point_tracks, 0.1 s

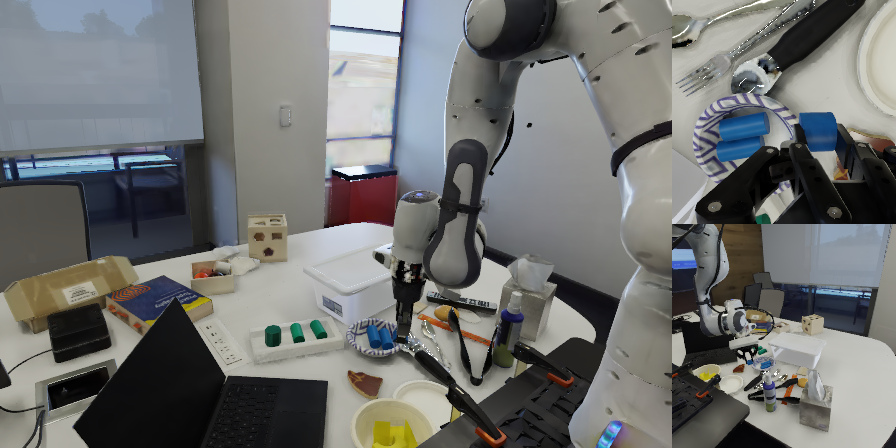R 150 252 963, -2 89 45, -15 44 -88, 29. Camera 664, 3 -94 -34
0: (406.2, 290.9, 0.909)
1: (401.5, 326.7, 0.985)
2: (401.4, 341.2, 0.941)

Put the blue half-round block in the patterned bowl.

0: (393.2, 278.9, 0.966)
1: (388.7, 319.3, 1.023)
2: (389.6, 324.4, 1.005)
